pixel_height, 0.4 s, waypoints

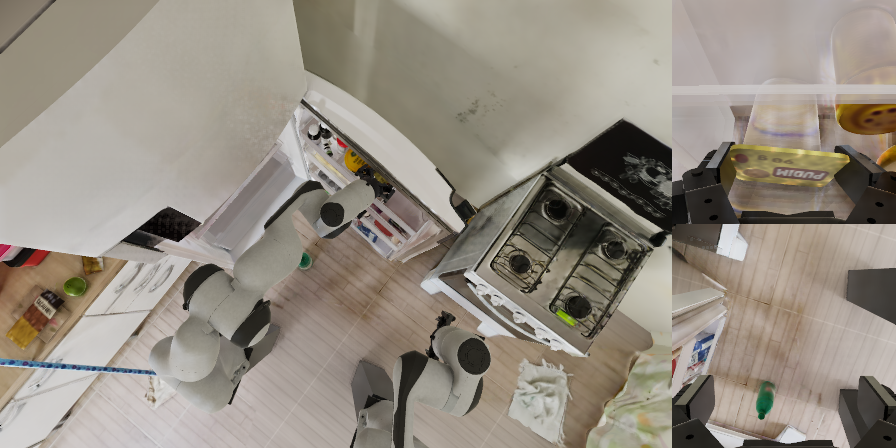R 281 1160 -110, 0 100 3, -36 3 -93, 85. L 157 1241 385, 51 68 52, -71 0 70, 59. Camera 1475, 0 98 18, 100 0 0

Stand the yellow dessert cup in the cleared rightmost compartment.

L384177236501500499460
